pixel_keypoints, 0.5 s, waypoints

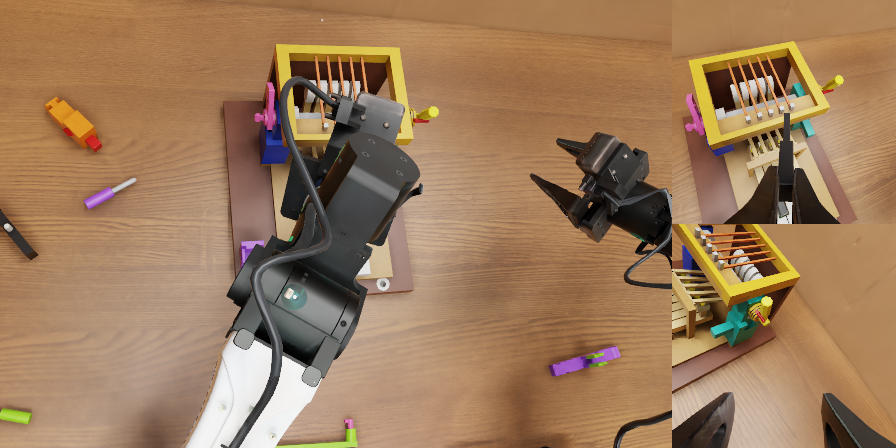R 261 -71 714, -67 -50 55, 57 -82 -4, 50. L 19 -64 614, 16 -50 85, 96 29 -1, 8. Camera 860, 23 -28 -93

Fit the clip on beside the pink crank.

R867548483761494500802460538 L463533631452456615435457607
